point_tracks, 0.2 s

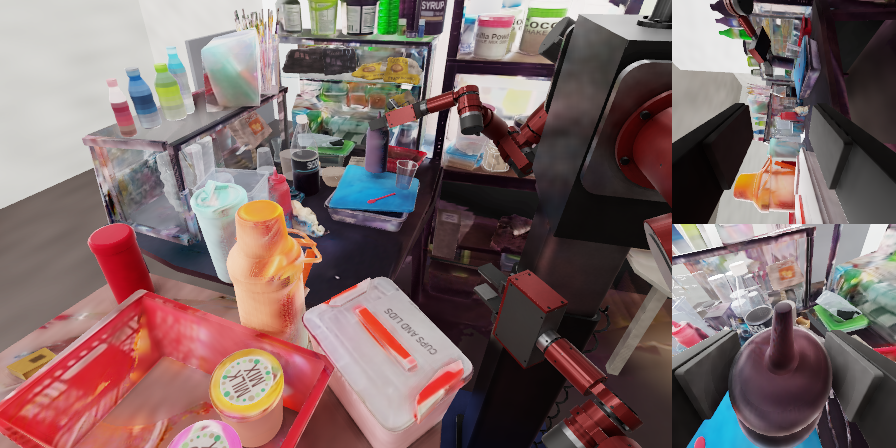R 130 -310 1200, -82 15 56, 48 -36 80, 58. L 288 109 747, -37 -53 76, 6 81 59, 43. Camera 675, -1 -82 -57
0: (414.4, 111.3, 1.133)
1: (373.1, 125.3, 1.169)
2: (383.2, 121.4, 1.231)
10: (533.5, 326.8, 0.656)
11: (483.4, 292.6, 0.766)
12: (489.0, 269.0, 0.729)

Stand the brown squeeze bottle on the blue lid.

0: (417.9, 112.1, 1.136)
1: (377.3, 125.8, 1.177)
2: (386.3, 122.5, 1.231)
10: (533.5, 326.8, 0.656)
11: (483.3, 292.5, 0.766)
12: (488.9, 269.2, 0.729)
